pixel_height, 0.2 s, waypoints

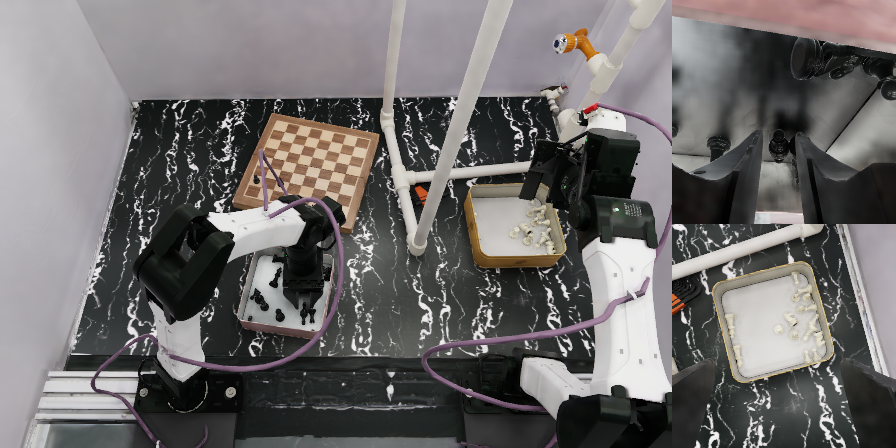R 381 693 480, 21 59 78, 97 -3 -23, 92. L -72 947 372, -2 100 -8, 100 2 0, 24. Camera 969, -1 86 51, 100 1 0

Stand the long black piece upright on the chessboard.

R560186276 L304301022500500500476
